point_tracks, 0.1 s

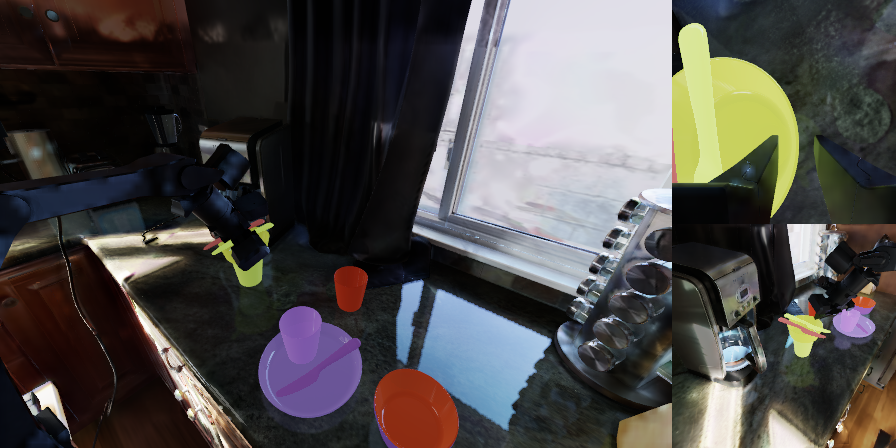R -189 50 614, 23 52 82, 60 59 -54, 20. Camera 478, 2 -88 -47
0: (221.2, 217.3, 0.515)
1: (248.0, 240.8, 0.624)
2: (255.8, 252.1, 0.603)

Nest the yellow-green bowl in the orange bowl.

0: (223.2, 219.3, 0.521)
1: (249.6, 242.3, 0.631)
2: (257.3, 253.4, 0.609)
